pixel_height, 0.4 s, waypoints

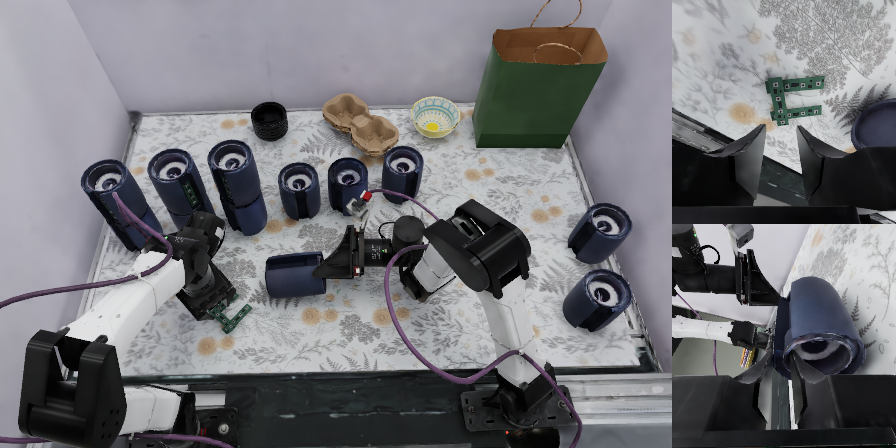R -58 865 445, -100 1 2, 2 93 38, 17. L -259 885 379, -16 97 20, 74 -2 68, 35. Camera 952, -2 84 54, 100 3 0

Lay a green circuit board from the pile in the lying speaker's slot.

R314269086502500501483 L216307053500494497501
